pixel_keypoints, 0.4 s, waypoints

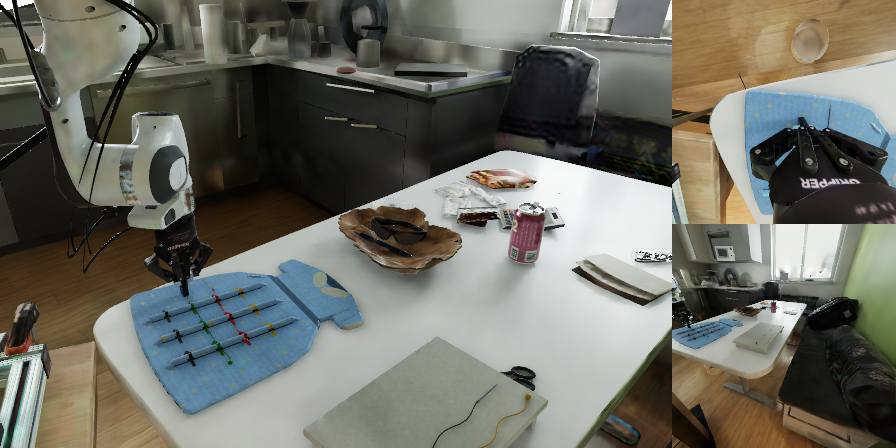R -296 127 1003, 0 90 44, 85 -24 48, 1. Camera 572, 0 -90 -44

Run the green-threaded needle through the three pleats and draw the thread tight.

R336508519340589519348587516
